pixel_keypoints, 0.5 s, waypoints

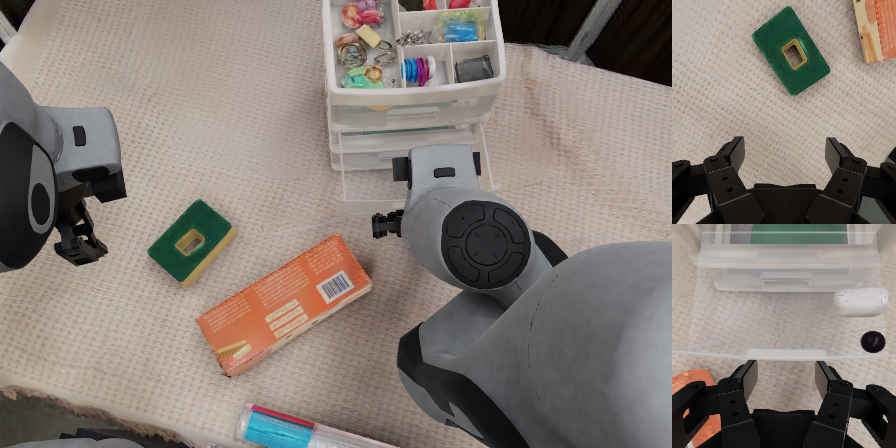R 108 -7 804, -3 -7 100, 100 -7 2, 53. L -293 -5 735, 0 33 94, 26 91 -32, 71. Camera 843, 0 -33 -94

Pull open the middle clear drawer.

R599498499556492499607487499 L214434500263543501253446499
